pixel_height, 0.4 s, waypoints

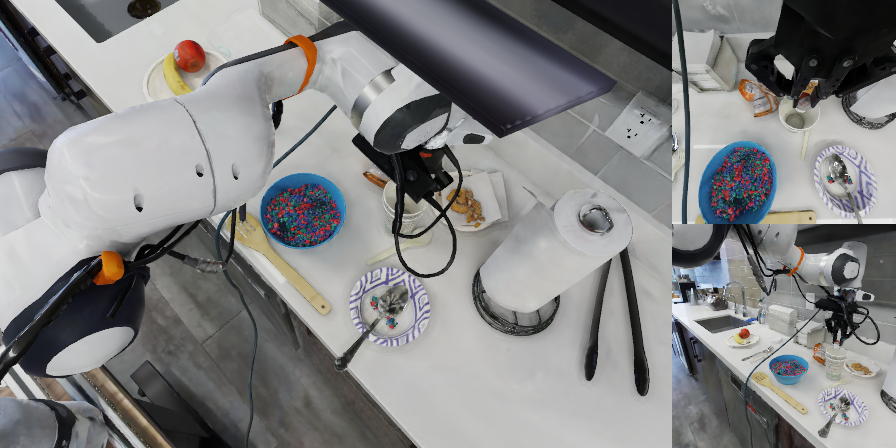R 136 697 432, -1 100 2, 65 2 -76, 26. Camera 876, 0 89 45, 100 0 0

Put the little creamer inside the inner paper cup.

R409190157498502499474
